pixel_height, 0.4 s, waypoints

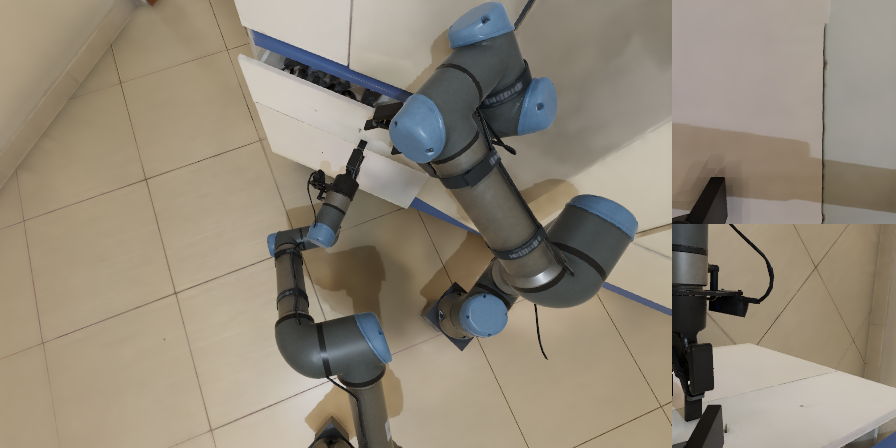R 91 657 363, -66 72 22, -68 -69 23, 88. L 82 947 492, 41 0 91, 1 -100 0, 88. Camera 1269, 0 97 26, 100 0 0

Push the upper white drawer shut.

R379139612 L367142320500500500499
